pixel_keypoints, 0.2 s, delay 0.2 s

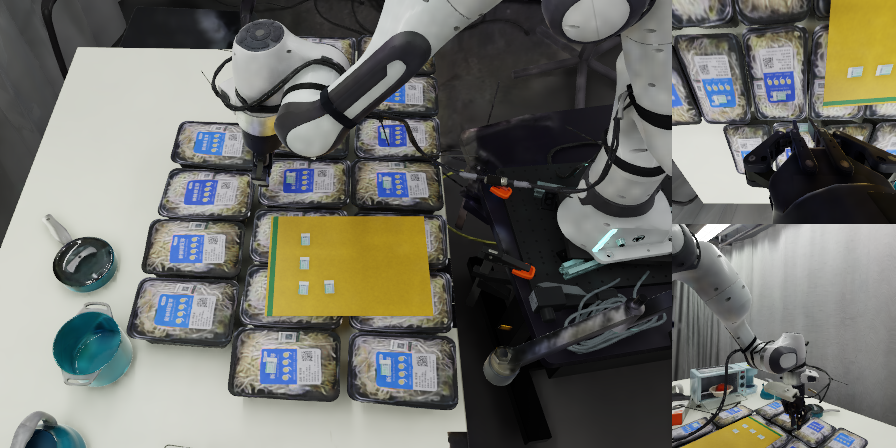R -136 -91 1135, -8 52 85, -8 85 -53, 24. Camera 1036, 0 -55 -84

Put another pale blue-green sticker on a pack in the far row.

R375313564380369551379381563
